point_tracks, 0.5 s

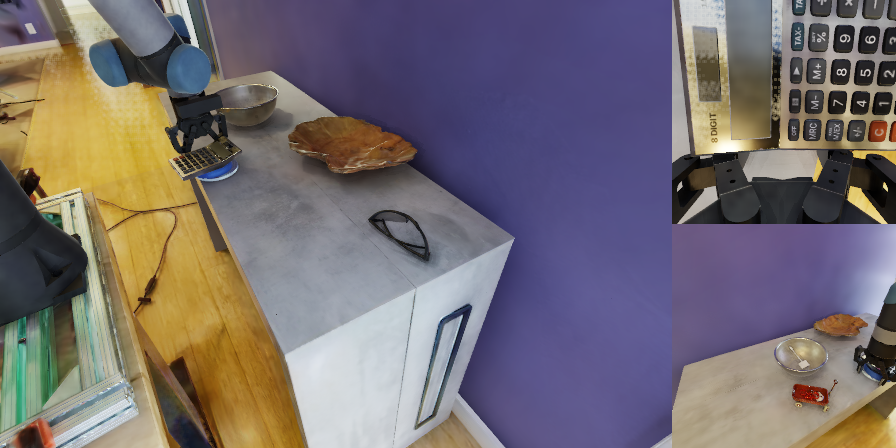R -322 -168 879, 4 78 63, -78 42 -47, 60. Camera 436, -4 -77 -64
0: (191.4, 108.2, 0.804)
1: (220.8, 150.7, 0.898)
2: (190.1, 161.3, 0.861)

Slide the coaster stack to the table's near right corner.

0: (207.8, 121.0, 0.744)
1: (237.8, 165.0, 0.838)
2: (205.5, 177.2, 0.801)
